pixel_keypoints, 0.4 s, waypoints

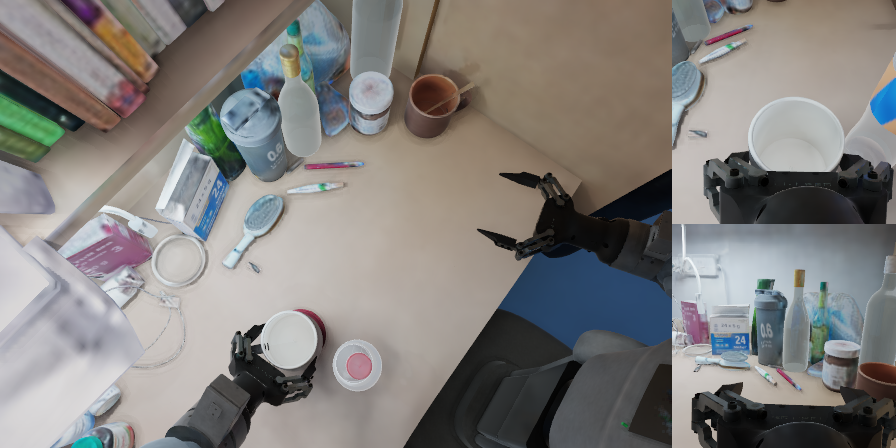R 245 -37 693, -88 -33 35, 44 -86 27, 103. L -72 188 693, 36 -27 89, 83 54 -17, 93. Camera 800, -1 -29 -96

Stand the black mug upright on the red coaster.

L424727545485692539439640536
